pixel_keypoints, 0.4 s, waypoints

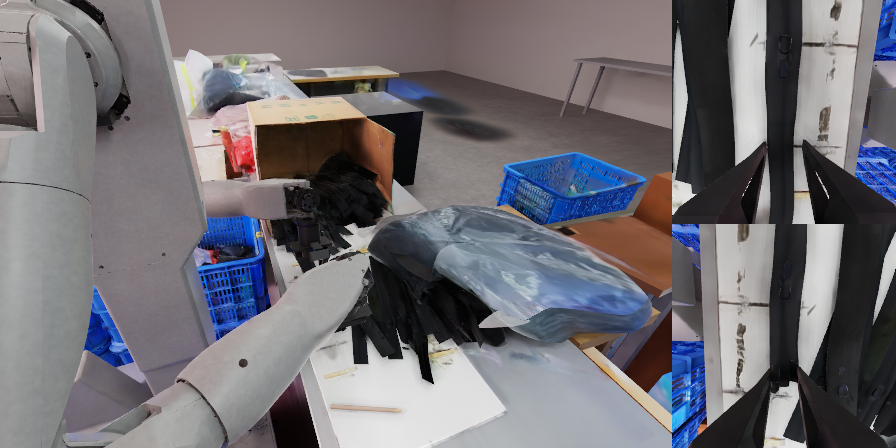R 5 228 772, -12 65 75, 93 -19 32, 30. L -61 135 927, 8 95 29, -94 16 -29, 43. Camera 628, 0 -84 -54

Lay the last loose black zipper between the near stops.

R510612500498652506506649494 L473512501469577501488571499
